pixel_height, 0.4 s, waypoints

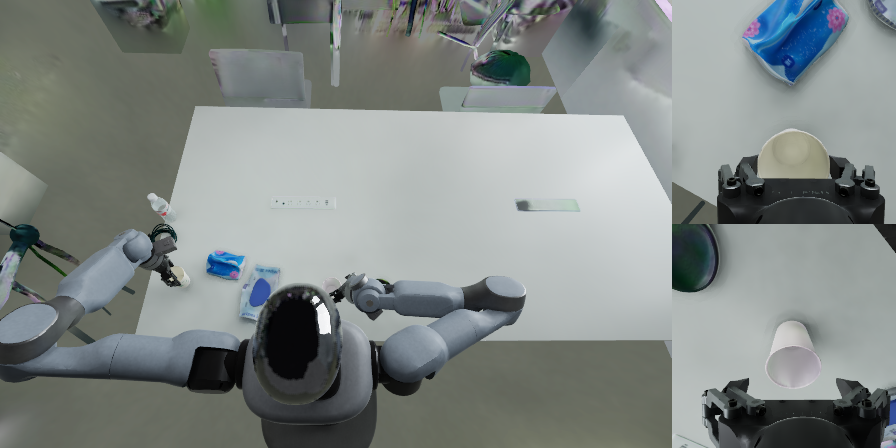R 23 1147 315, -30 89 34, -74 0 -67, 94. L -572 1168 355, 0 100 0, 50 0 -87, 72. Camera 1274, 2 90 45, 100 -2 0

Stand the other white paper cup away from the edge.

R336286127500500500501 L187284073500506499497
